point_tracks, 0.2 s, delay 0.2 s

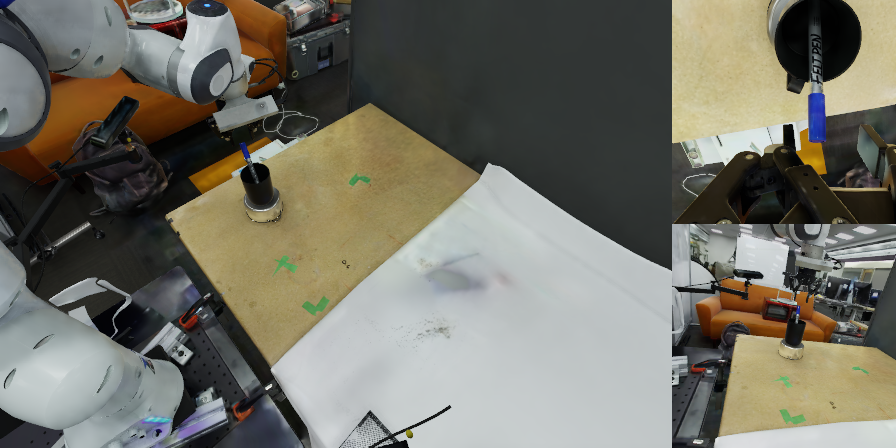R -251 -228 892, -8 44 89, -88 39 -27, 51. Camera 848, 0 -58 -82
0: (233.2, 104.1, 0.784)
1: (254.6, 134.2, 0.901)
2: (229.1, 142.7, 0.882)

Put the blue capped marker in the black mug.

0: (227.6, 82.7, 0.733)
1: (257.8, 115.6, 0.854)
2: (216.3, 128.6, 0.825)
